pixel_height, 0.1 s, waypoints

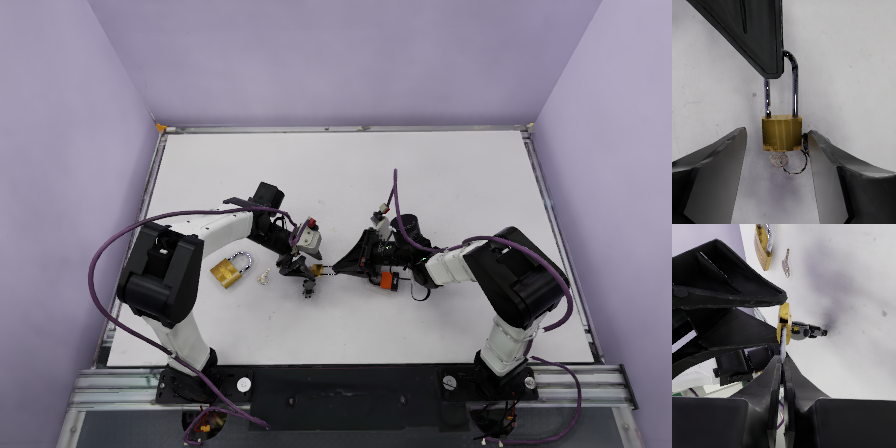R -8 869 407, -89 39 22, 38 92 -10, 4. L -64 876 411, 82 53 -22, -26 -1 -97, 47. Camera 953, -1 86 51, 100 2 0

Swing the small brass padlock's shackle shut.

R338264087516496497496 L307262085499499502499
